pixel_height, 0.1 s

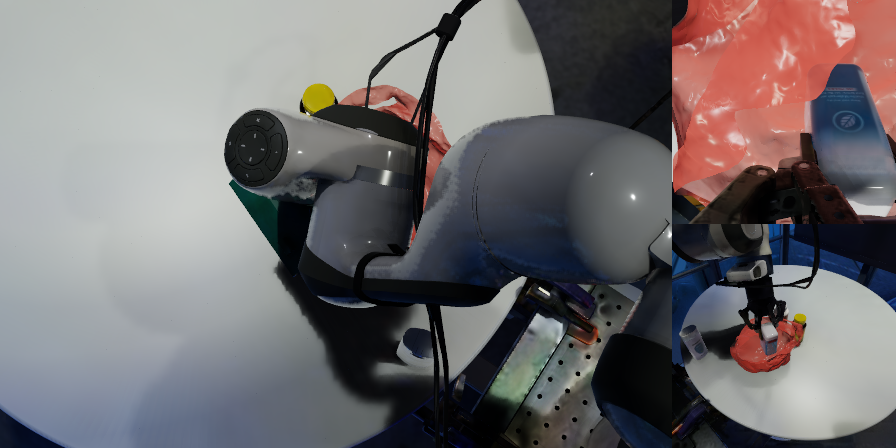R 45 1101 344, 35 91 22, -55 1 83, 40. Camera 1184, 0 97 25, 100 0 0

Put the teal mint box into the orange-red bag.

R369180072502501499460
